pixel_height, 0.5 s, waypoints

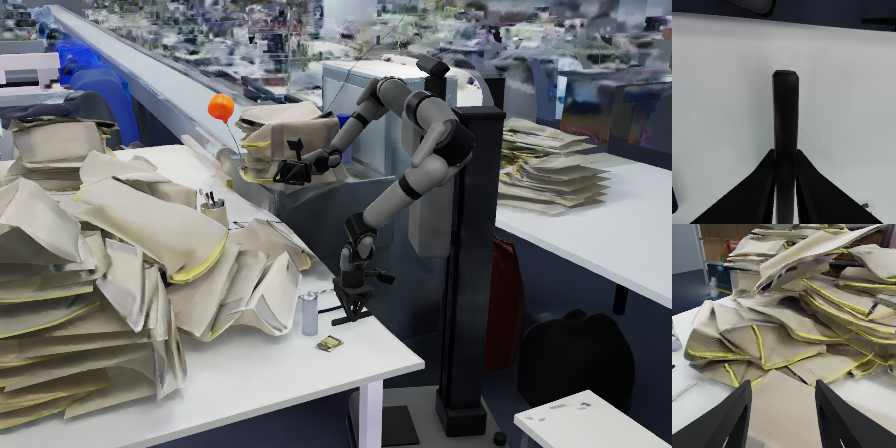R -166 570 1955, -49 8 -87, -87 0 49, 40. L 41 786 1487, 1 100 1, 44 0 -90, 12. Camera 812, 0 34 94, 100 0 0

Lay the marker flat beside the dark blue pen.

R281180242502501500501 L353321016499500500492
